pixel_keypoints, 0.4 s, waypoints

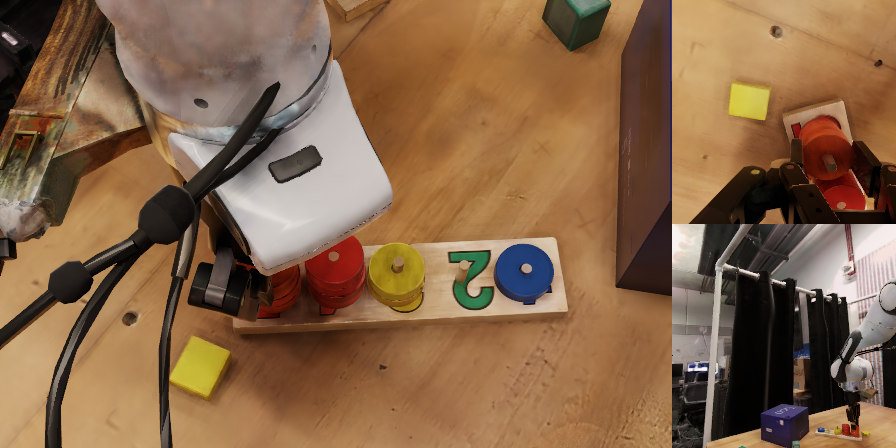R -42 22 580, 1 45 89, 26 -86 43, 36. Camera 581, 0 -45 -89

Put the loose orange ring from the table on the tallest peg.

R414395500412634492449468507
